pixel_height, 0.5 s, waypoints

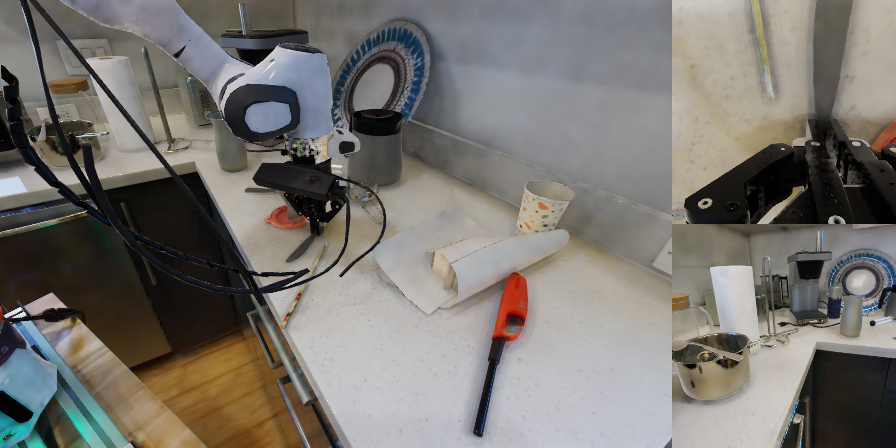R -41 391 581, 3 100 7, -91 0 42, 10. Camera 405, 0 55 84, 100 0 0

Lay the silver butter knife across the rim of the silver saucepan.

R312200084500500500490
